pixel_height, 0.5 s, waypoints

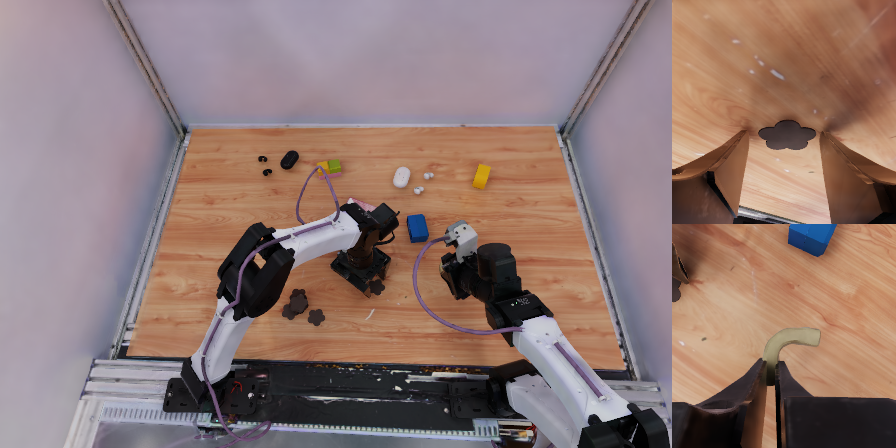R 197 878 390, -40 60 70, 86 -1 50, 9. L 36 960 404, 2 100 0, 65 -1 76, 52. Camera 973, -5 86 51, 100 5 0

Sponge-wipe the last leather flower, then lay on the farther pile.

R445273095500499500491 L372284013499500500475
